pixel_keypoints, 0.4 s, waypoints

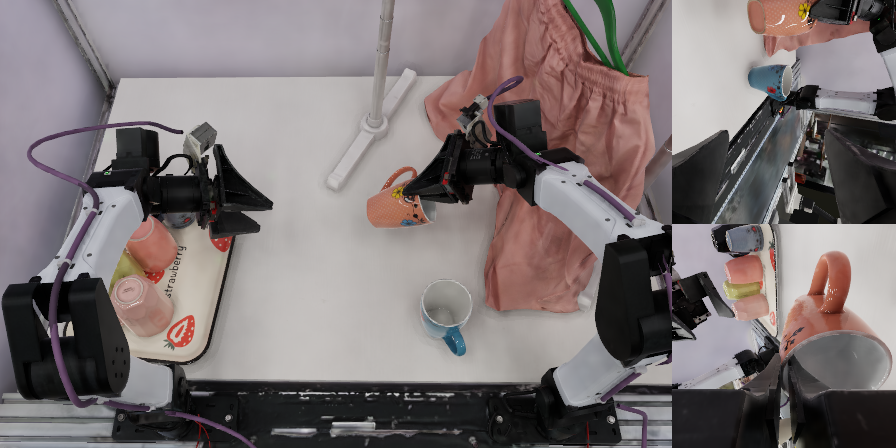R 126 -59 914, -81 -1 59, 52 47 71, 6. L -123 -17 868, 92 -4 39, 34 -38 -86, 83. Camera 948, -3 -50 -87

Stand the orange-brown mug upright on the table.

R639402522585427558594433547 L267488474357505544317531506
